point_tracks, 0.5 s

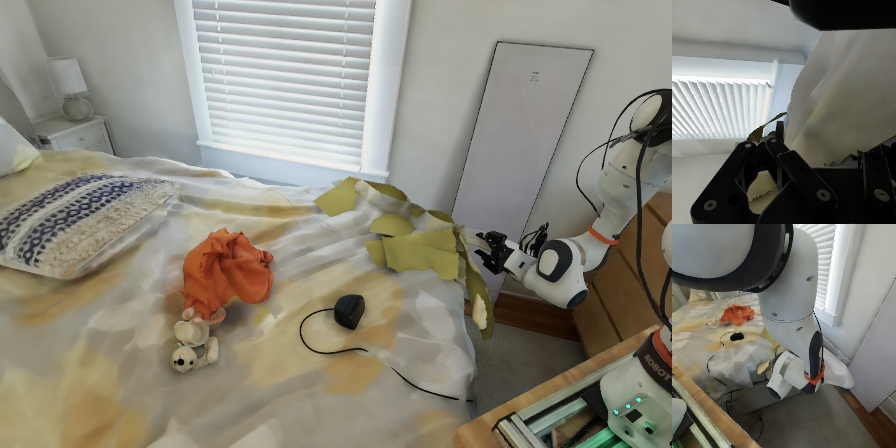R 485 65 1191, -40 -38 84, 9 89 45, 62. Camera 712, 4 -83 -56
0: (507.7, 259.6, 1.091)
1: (480.3, 232.5, 1.173)
2: (478.2, 253.5, 1.210)

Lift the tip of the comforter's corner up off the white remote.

0: (512.0, 251.5, 1.065)
1: (482.9, 230.9, 1.157)
2: (482.2, 237.1, 1.169)
